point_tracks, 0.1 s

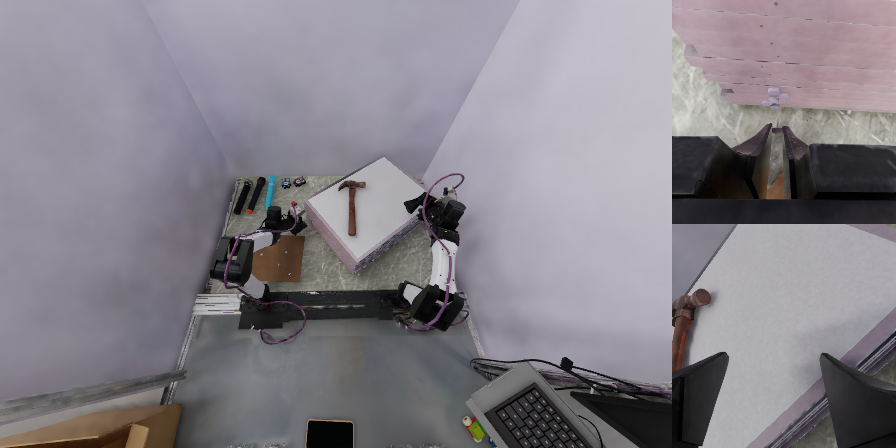R 338 -76 896, -18 -64 75, 84 29 46, 87. L -157 2 1041, 71 -24 66, 62 65 -43, 10. Camera 977, 3 -51 -86
0: (429.2, 224.0, 0.806)
1: (406.2, 202.0, 0.871)
2: (422.8, 210.2, 0.920)
10: (283.6, 230.7, 0.962)
11: (306.3, 226.3, 1.035)
12: (302.9, 222.4, 1.048)

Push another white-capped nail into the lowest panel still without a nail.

0: (429.2, 224.0, 0.806)
1: (406.2, 201.9, 0.871)
2: (422.8, 210.1, 0.920)
10: (284.4, 226.7, 0.956)
11: (306.9, 220.5, 1.026)
12: (304.3, 217.4, 1.035)
